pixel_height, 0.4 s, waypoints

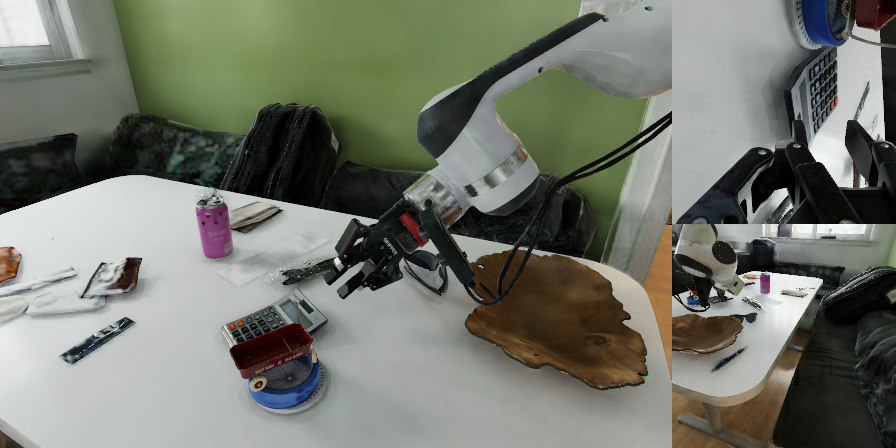R -4 359 535, -77 58 -26, -54 -81 -21, 36. Camera 433, -1 43 90, 100 2 0

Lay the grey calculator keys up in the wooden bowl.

R336287062502500499501
